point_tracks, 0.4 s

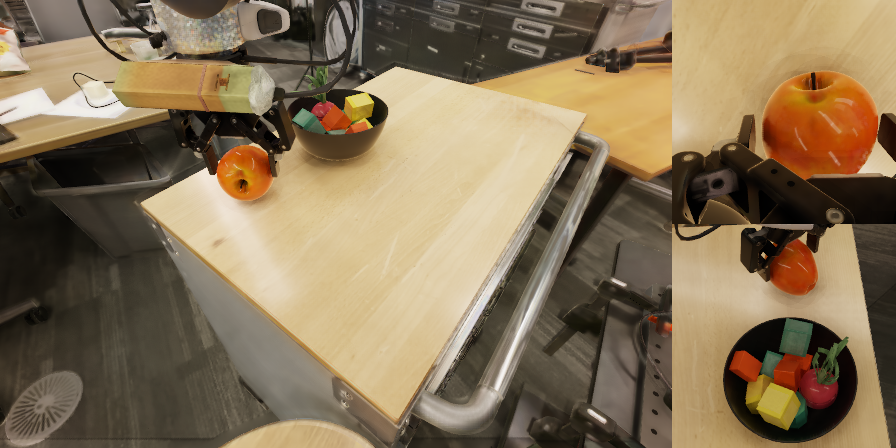R -129 -72 468, 4 72 70, -99 -5 10, 88. Camera 313, -2 -71 -70
0: (222.2, 89.8, 0.384)
1: (282.7, 174.8, 0.462)
2: (209.9, 172.6, 0.473)

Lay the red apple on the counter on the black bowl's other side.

0: (224.9, 91.6, 0.385)
1: (269.9, 175.8, 0.466)
2: (223.9, 173.8, 0.472)
